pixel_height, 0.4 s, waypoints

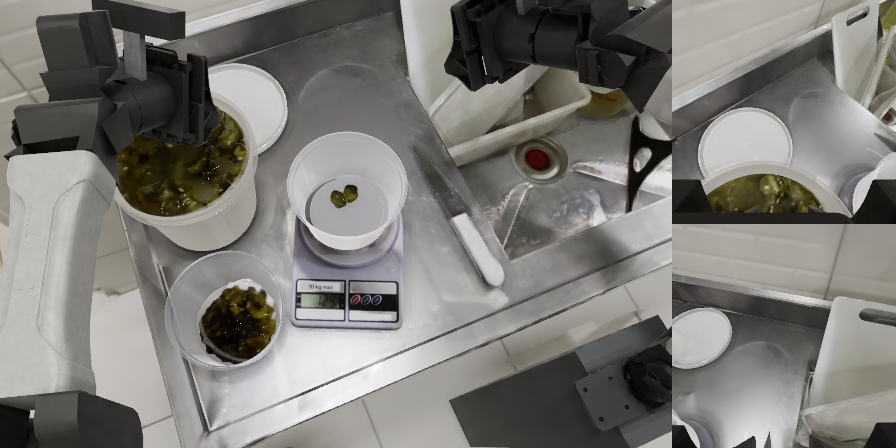R 164 544 450, -48 59 64, 80 0 60, 46. L -172 571 382, 35 62 70, 93 -13 -36, 41. Camera 764, 0 92 38, 100 0 0

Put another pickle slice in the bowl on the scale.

R466060220500500500499 L194110198503501500499
